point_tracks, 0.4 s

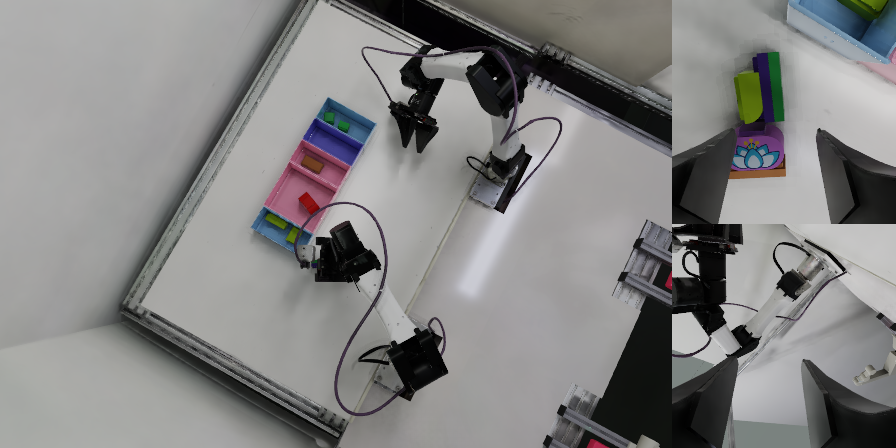R 208 -218 1225, -40 89 23, 78 20 59, 53. L -13 102 1249, -55 8 83, 1 -99 10, 65. Camera 1336, 0 -12 -99
0: (431.4, 103.5, 1.197)
1: (402.6, 140.8, 1.203)
2: (420.6, 148.9, 1.246)
10: (356.3, 259.8, 1.149)
11: (331.5, 245.2, 1.254)
12: (331.1, 275.7, 1.245)

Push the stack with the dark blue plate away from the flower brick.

0: (431.4, 103.5, 1.197)
1: (402.8, 140.9, 1.204)
2: (420.6, 148.8, 1.246)
10: (357.0, 263.5, 1.165)
11: (330.6, 251.4, 1.268)
12: (332.3, 281.5, 1.257)
